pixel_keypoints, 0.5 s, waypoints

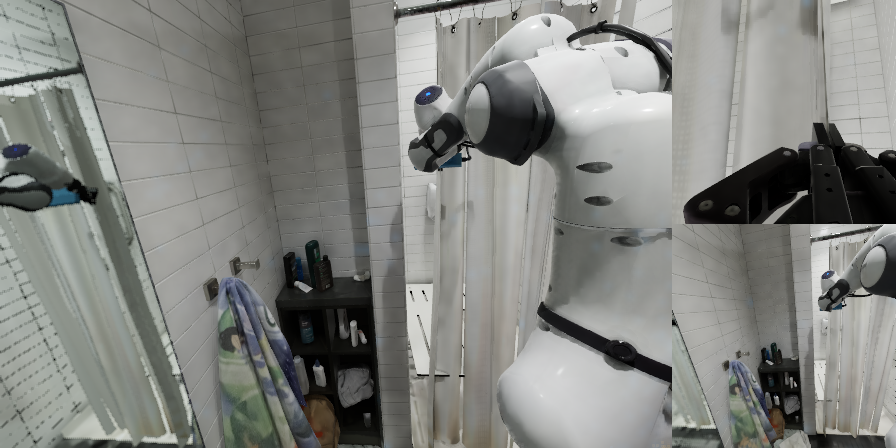R 374 -204 964, 42 36 83, -89 -4 46, 1. Camera 757, -11 -96 -26

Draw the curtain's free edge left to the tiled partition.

R581387506588417508584417503
